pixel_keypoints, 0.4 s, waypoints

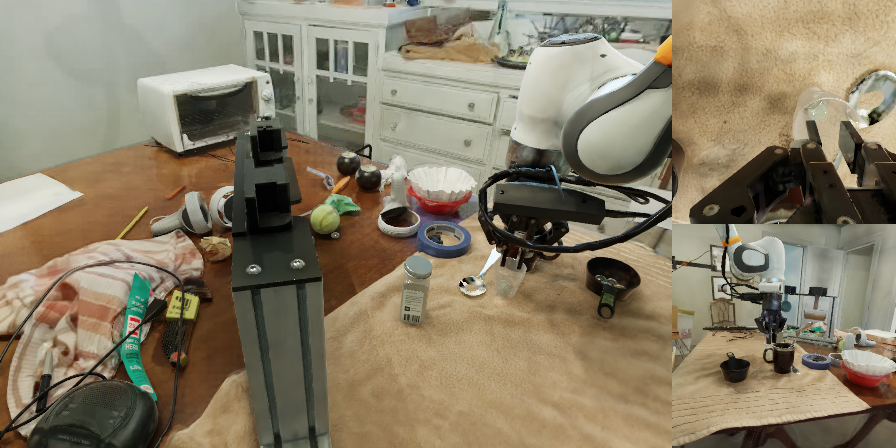R 294 59 714, 3 82 57, -95 -15 26, 22. Camera 499, -1 -86 -52

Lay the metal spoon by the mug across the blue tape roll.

R673433537679531518650524530
